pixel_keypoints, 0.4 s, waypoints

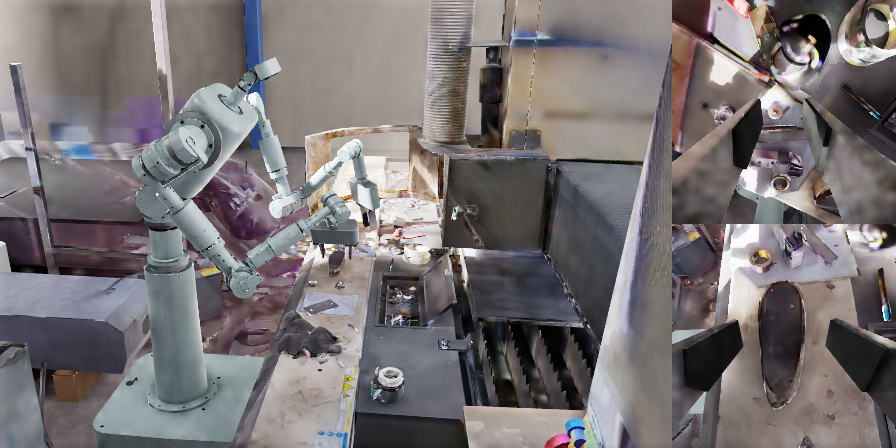R 3 100 2024, 8 57 81, 99 4 -12, 85. L 126 3 2209, 19 89 42, 44 31 -84, 40. Camera 844, 0 -94 -34

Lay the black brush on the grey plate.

R498528509488556508515558509 L529457500537504502531499498
